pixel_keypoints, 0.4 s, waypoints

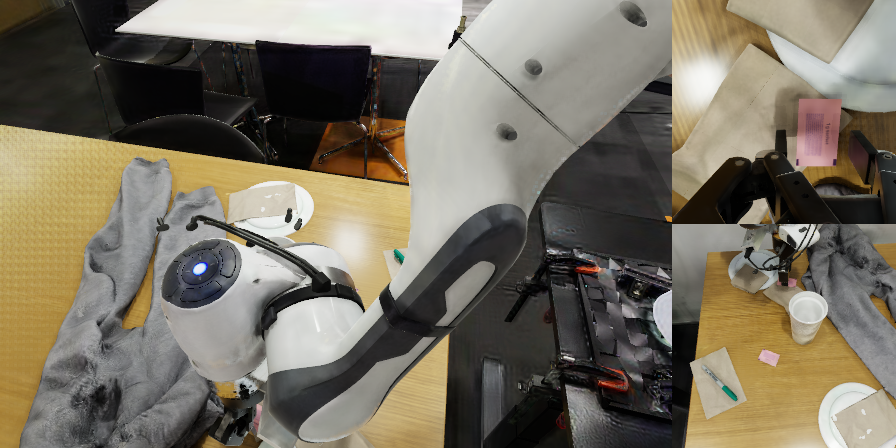R -112 274 585, 1 69 73, -43 66 -61, 50. Camera 646, -1 -69 -73

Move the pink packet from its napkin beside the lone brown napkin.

R410738528435755520410818526
